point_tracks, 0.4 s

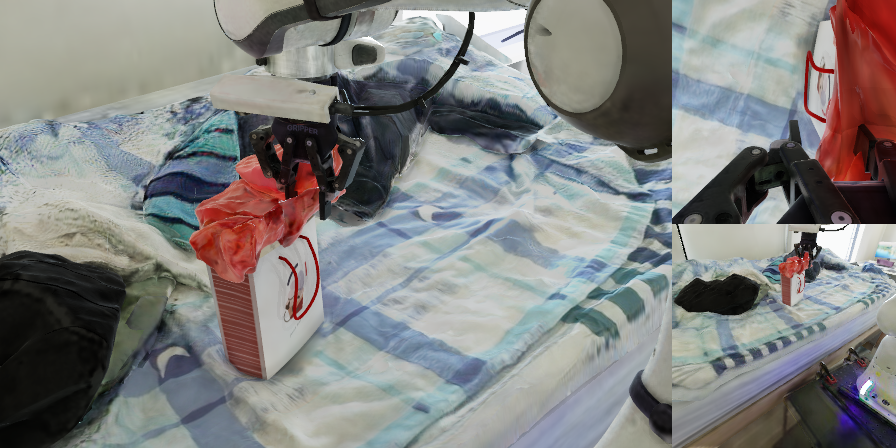R -33 -22 998, 1 89 45, -91 -18 38, 40. Camera 652, 0 -88 -47
0: (305.8, 109.7, 0.945)
1: (331.2, 209.9, 0.987)
2: (286.5, 201.5, 1.010)

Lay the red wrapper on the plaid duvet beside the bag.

0: (307.5, 114.2, 0.945)
1: (316.5, 210.5, 0.998)
2: (301.5, 207.4, 1.005)
